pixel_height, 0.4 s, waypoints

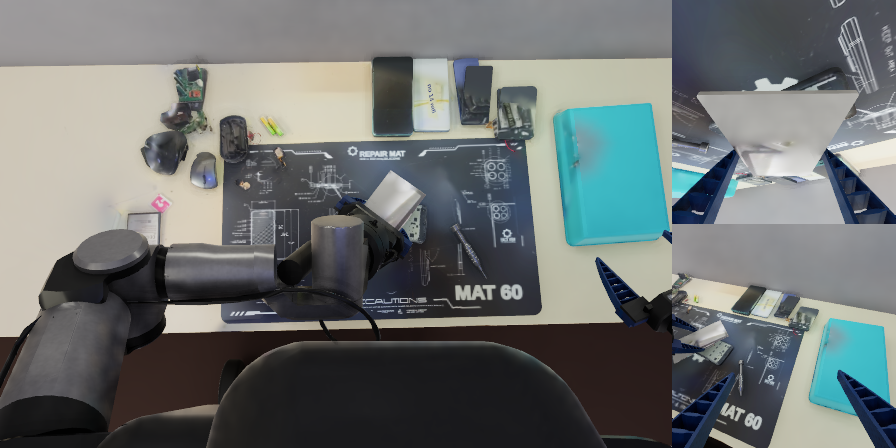R 409 643 74, -31 59 75, 93 3 36, 101. L 83 844 162, 28 88 38, -80 0 60, 79. Camera 898, 0 98 17, 100 0 0

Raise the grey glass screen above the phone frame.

L298225075500536501493
